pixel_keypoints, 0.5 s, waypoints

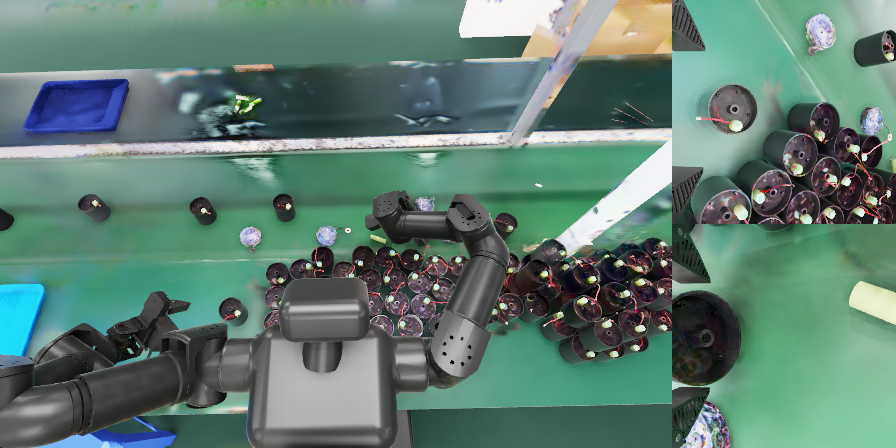R 308 22 1334, 55 35 76, -7 -88 46, 90. L -373 262 1061, 41 0 91, 73 60 -33, 97. Camera 1227, -2 -46 -89

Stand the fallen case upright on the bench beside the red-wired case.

R572490501588524506584493496 L332656500381664499353617501
